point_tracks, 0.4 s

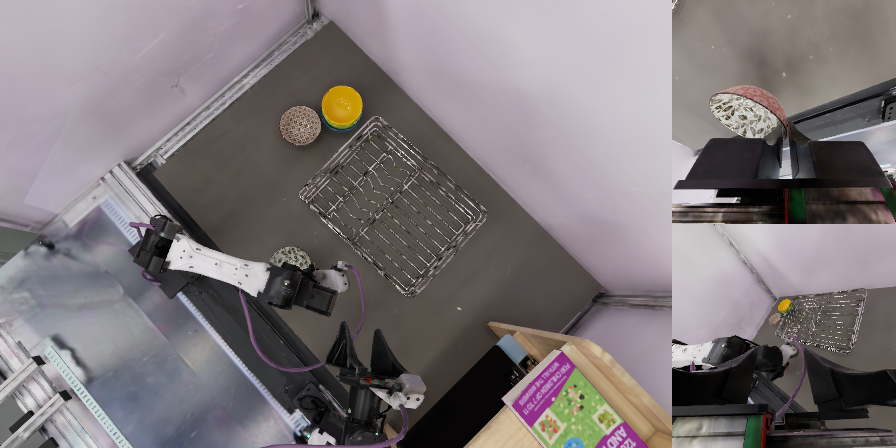R 50 198 789, 17 -95 25, 83 27 49, 75. L -100 161 1066, 16 8 98, 28 95 -12, 6. Camera 1199, 0 -16 -99
0: (353.0, 400.4, 0.760)
1: (342.2, 327.6, 0.766)
2: (383.2, 335.2, 0.813)
10: (282.2, 292.7, 0.948)
11: (297.3, 294.1, 1.065)
12: (294.4, 283.8, 1.068)

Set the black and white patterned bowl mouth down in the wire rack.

0: (357.0, 383.9, 0.795)
1: (342.6, 316.8, 0.787)
2: (374.8, 318.3, 0.853)
10: (273.5, 272.5, 0.906)
11: (301.1, 283.5, 1.009)
12: (299.6, 275.4, 1.016)
